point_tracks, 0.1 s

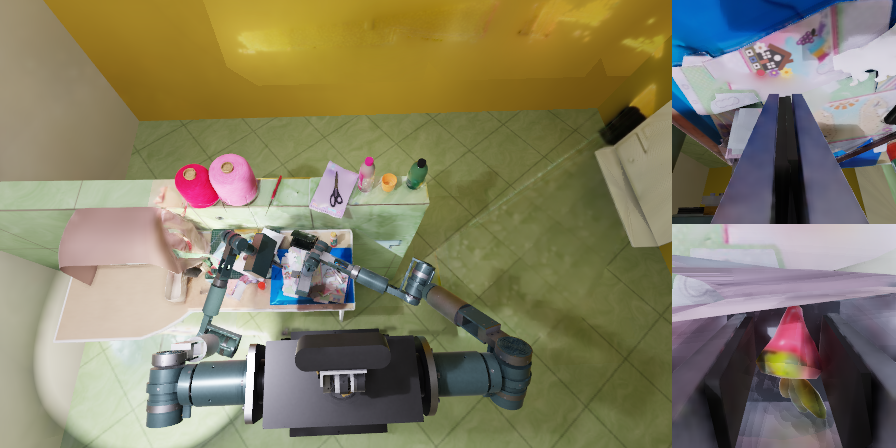R -135 232 1372, -19 35 92, 21 -90 39, 27. L -229 168 1333, 47 44 77, 22 -90 38, 0. Camera 1379, 0 -39 -92
0: (306.4, 274.3, 1.262)
1: (301.7, 286.0, 1.363)
2: (304.4, 275.0, 1.381)
10: (259.5, 255.1, 1.241)
11: (279.4, 263.8, 1.337)
12: (278.0, 268.5, 1.330)

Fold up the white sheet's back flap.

0: (306.5, 274.0, 1.259)
1: (302.0, 285.7, 1.360)
2: (304.7, 275.0, 1.378)
10: (259.6, 255.3, 1.242)
11: (280.9, 259.4, 1.345)
12: (276.6, 273.5, 1.322)
